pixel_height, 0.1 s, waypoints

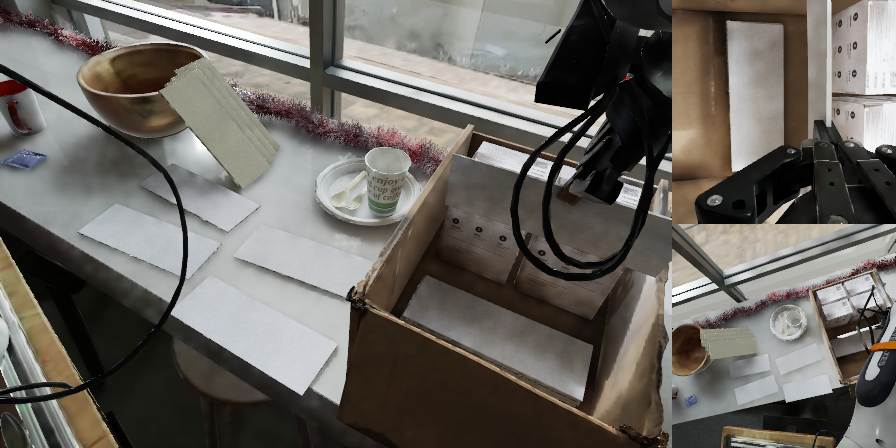R 267 306 393, -8 94 32, 49 -24 84, 2. Camera 603, 2 68 74, 100 -2 0

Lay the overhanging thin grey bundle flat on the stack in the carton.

R567187297501499501498
